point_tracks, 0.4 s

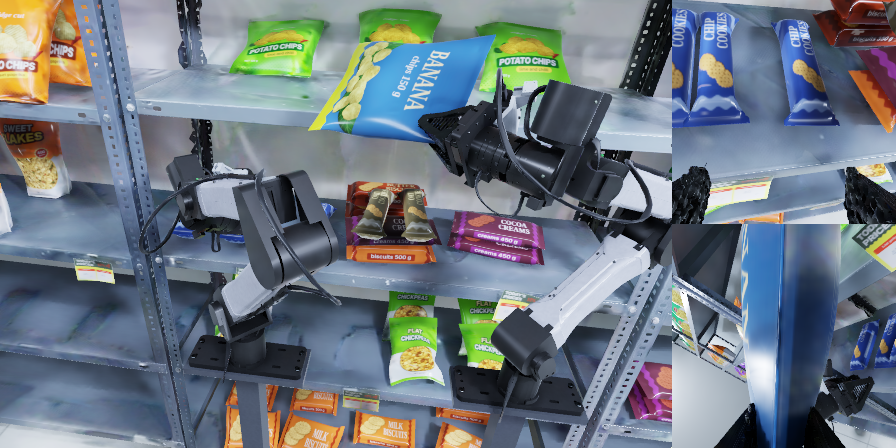R 129 -135 640, -64 -44 63, 38 54 75, 22. L -176 -10 960, 34 5 94, 94 5 -34, 67. Camera 636, 3 -87 -50
0: (503.4, 156.7, 0.564)
1: (424.9, 116.4, 0.624)
2: (431.7, 137.5, 0.656)
10: (218.4, 215.7, 0.847)
11: (270.0, 220.2, 0.945)
12: (233.7, 218.5, 0.974)

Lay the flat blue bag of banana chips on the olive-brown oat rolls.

0: (499.7, 195.4, 0.570)
1: (416.7, 168.8, 0.637)
2: (421.6, 176.0, 0.653)
10: (185.2, 193.7, 0.833)
11: (245.3, 197.3, 0.922)
12: (212.1, 188.6, 0.958)
